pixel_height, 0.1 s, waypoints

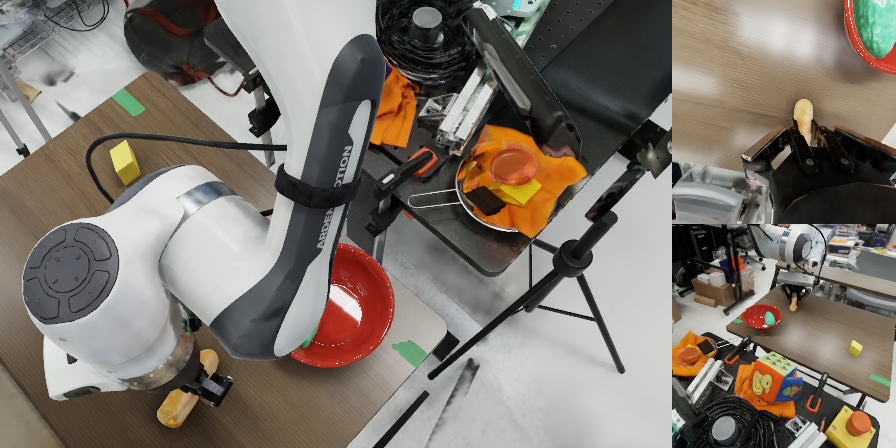R -186 699 136, 0 100 -1, 88 0 -48, 26. Camera 686, -2 90 44, 100 2 0

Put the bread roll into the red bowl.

R197354059502490502474
